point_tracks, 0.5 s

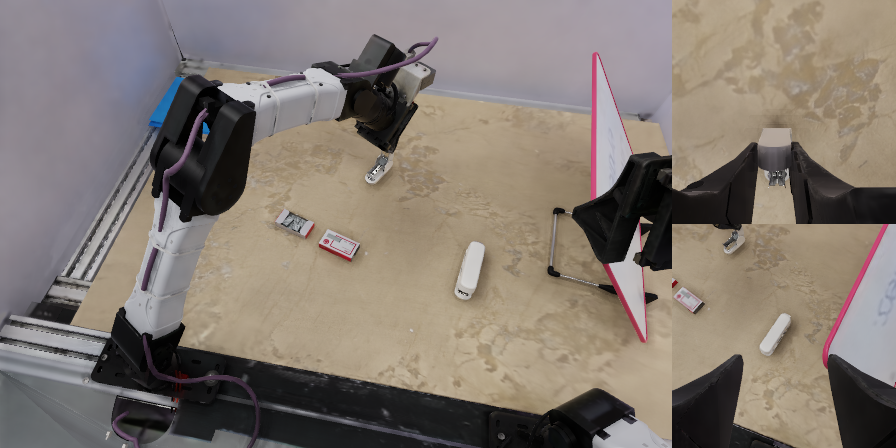R 280 -18 432, -14 -52 84, 99 -13 9, 62. L 104 -161 850, 48 4 88, 70 58 -41, 22. Camera 711, 0 -54 -84
0: (723.5, 280.6, 0.330)
1: (577.4, 210.9, 0.428)
2: (653.0, 200.6, 0.435)
10: (362.7, 128.4, 0.745)
11: (396.6, 147.9, 0.841)
12: (380.7, 137.3, 0.859)

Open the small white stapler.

0: (723.5, 280.6, 0.331)
1: (576.9, 211.0, 0.428)
2: (653.3, 200.5, 0.436)
10: (362.4, 136.3, 0.753)
11: (392.1, 156.6, 0.853)
12: (379.0, 147.2, 0.867)
